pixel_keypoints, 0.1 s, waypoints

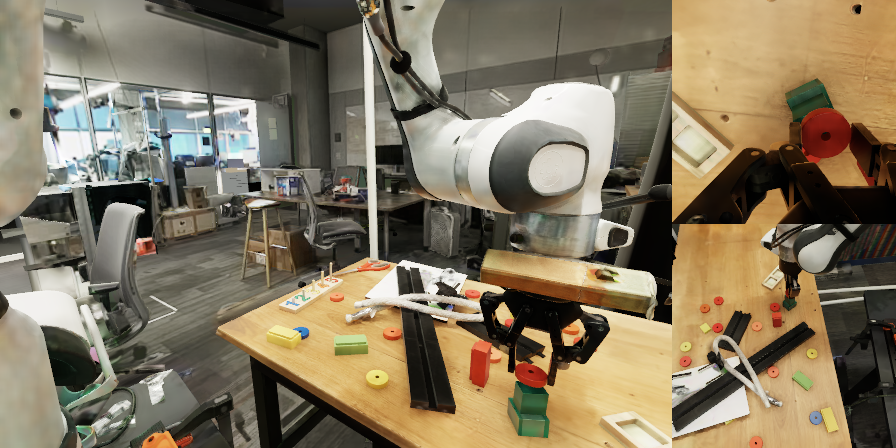R 256 190 436, 1 97 22, -84 -11 53, 36. Camera 375, -3 -98 -22

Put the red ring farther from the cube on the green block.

R705602508703732529685724484
